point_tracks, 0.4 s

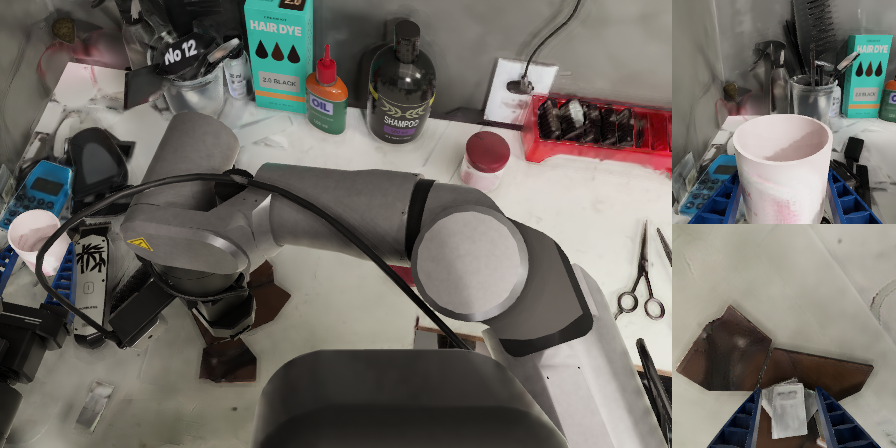R -132 105 896, -1 50 87, -66 -66 37, 38. L -317 29 841, 20 -85 49, 98 18 -9, 53. Camera 857, 1 -49 -87
0: (208.3, 268.6, 0.792)
1: (237.3, 332.4, 0.885)
2: (207.2, 297.4, 0.906)
10: (-1.0, 353.1, 0.783)
11: (76.1, 256.4, 0.838)
12: (12.8, 244.4, 0.844)

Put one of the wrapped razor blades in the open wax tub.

0: (208.9, 269.4, 0.794)
1: (227.7, 321.5, 0.894)
2: (217.3, 309.4, 0.901)
10: (-1.0, 353.1, 0.783)
11: (58.1, 253.0, 0.840)
12: (30.8, 247.8, 0.843)
